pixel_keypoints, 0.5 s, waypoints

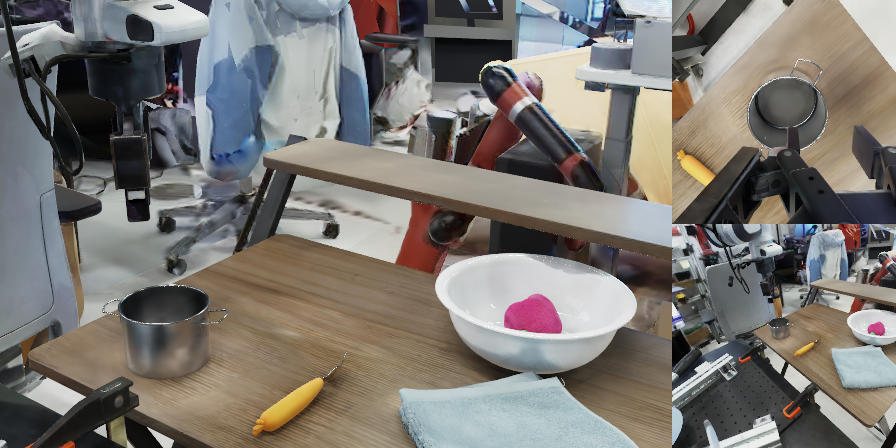R -204 -21 862, 0 93 36, -20 -35 91, 44. Camera 459, 0 -93 -36

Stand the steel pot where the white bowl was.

R295301503304489500305456505
